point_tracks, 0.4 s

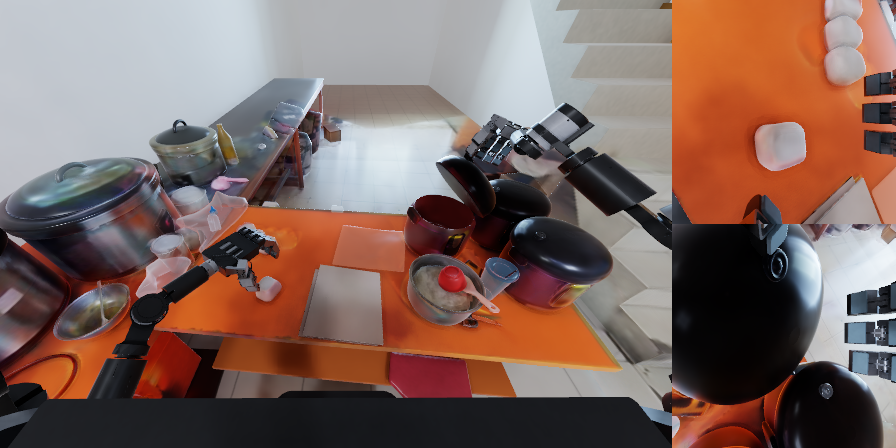R 512 -244 832, -38 65 66, -86 1 -50, 89, tips -109 -45 143, -140 -149 138, -114 -169 138, -91 -190 130. L -265 172 772, -5 80 60, -13 -60 79, 114, tips -112 41 144, -161 174 130, -136 197 129, -109 215 122. Base. Camera 773, 0 -75 -66
0: (505.4, 126.2, 0.752)
1: (484.8, 158.9, 0.859)
2: (468.2, 154.8, 0.804)
3: (-0.109, -0.045, 0.143)
4: (-0.140, -0.149, 0.138)
5: (-0.114, -0.169, 0.138)
6: (-0.091, -0.190, 0.130)
10: (251.1, 248.8, 0.700)
11: (260.1, 260.4, 0.825)
12: (254.4, 291.4, 0.719)
13: (-0.112, 0.041, 0.144)
14: (-0.161, 0.174, 0.130)
15: (-0.136, 0.197, 0.129)
16: (-0.109, 0.215, 0.122)
base: (0.000, 0.000, 0.000)

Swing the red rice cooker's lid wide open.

0: (521.9, 122.0, 0.747)
1: (496.1, 154.3, 0.857)
2: (482.1, 149.1, 0.798)
3: (-0.110, -0.045, 0.142)
10: (251.2, 248.8, 0.700)
11: (260.1, 260.4, 0.825)
12: (254.3, 291.4, 0.719)
